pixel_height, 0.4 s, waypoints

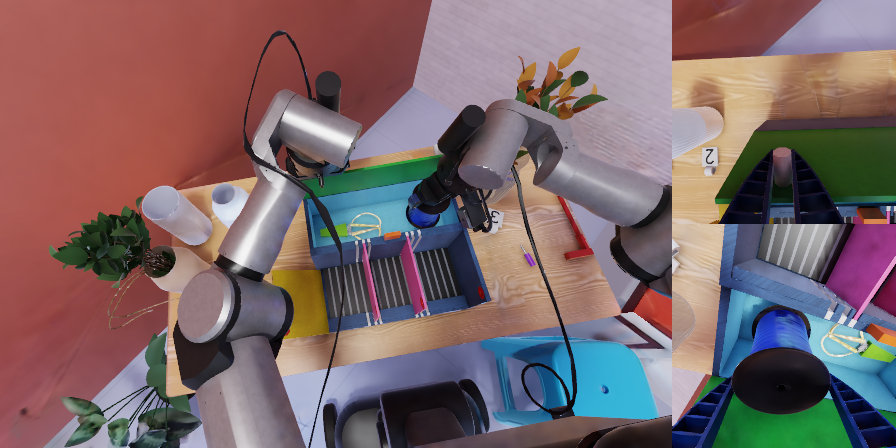R 185 684 336, -9 98 16, -88 0 -48, 88. L -68 621 372, -6 95 32, 99 0 16, 16. Camera 895, -5 93 37, 100 5 0

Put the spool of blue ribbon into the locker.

R428201186499500500460 L320172274500500500494
